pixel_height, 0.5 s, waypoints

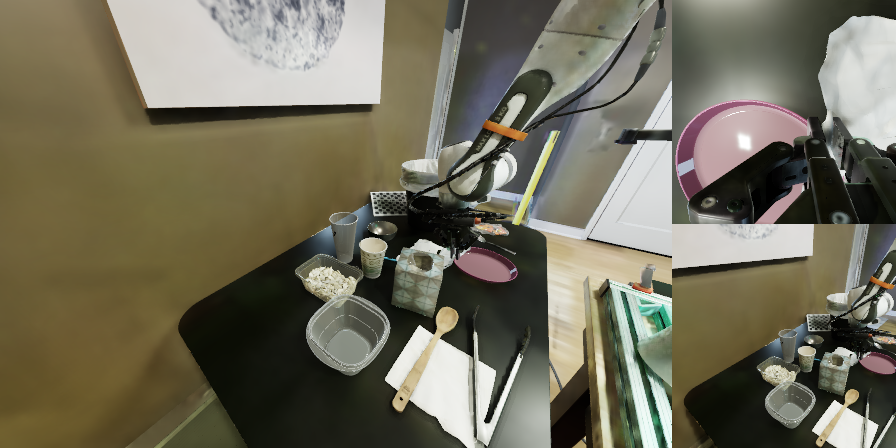R 375 430 580, 15 98 -14, -70 21 68, 9. Camera 499, -2 46 89, 100 3 0

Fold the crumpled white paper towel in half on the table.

R455255069501501501491
